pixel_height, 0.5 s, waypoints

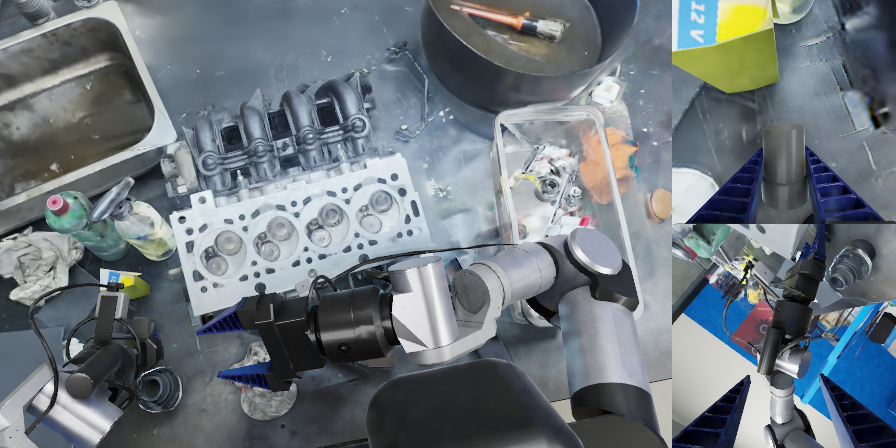R -160 754 63, -94 34 -8, 29 64 -71, 70. L -344 1011 116, 1 88 47, 100 0 -2, 39. Camera 1034, 0 95 30, 100 0 0

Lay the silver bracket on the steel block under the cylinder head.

R217352279500500500477 L143334021500500500519
